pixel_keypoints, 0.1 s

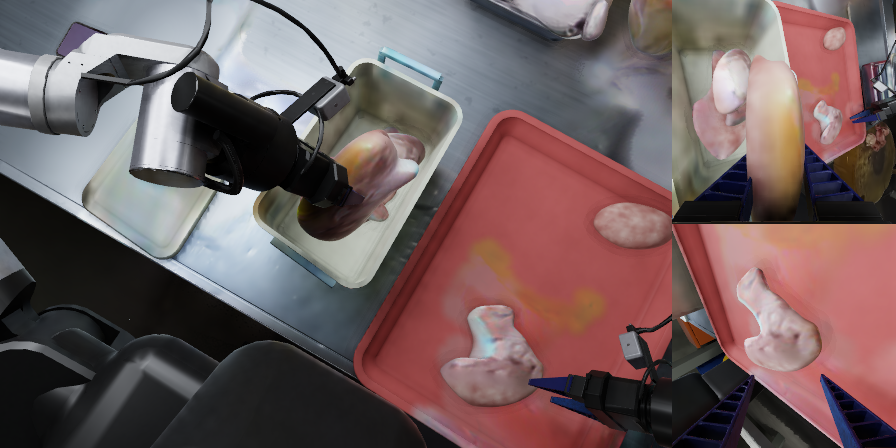R 332 264 800, -62 1 78, 66 54 52, 75. L 18 -46 687, 62 16 77, 63 48 -61, 42. Camera 914, 0 -20 -98

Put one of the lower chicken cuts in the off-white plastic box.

R788780501694730499722764502 L455434568517467579507458540
